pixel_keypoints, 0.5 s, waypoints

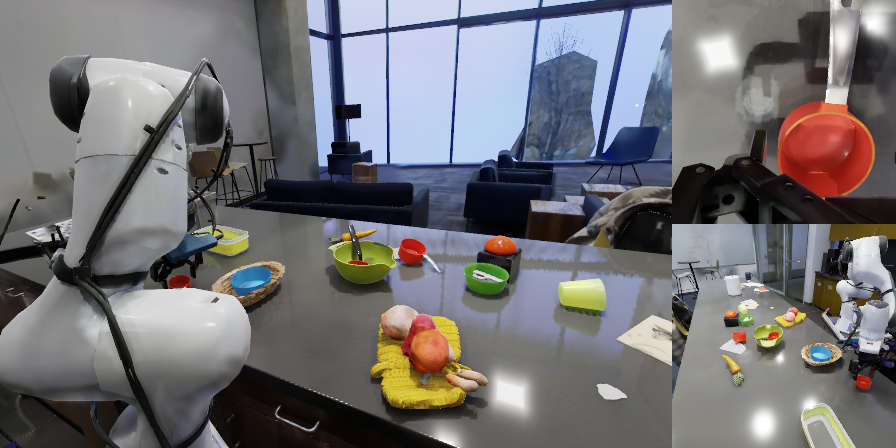R -476 179 991, -11 89 45, -63 28 -72, 84. Camera 504, -6 -94 -33

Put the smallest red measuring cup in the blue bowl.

R341541513362578516327600510
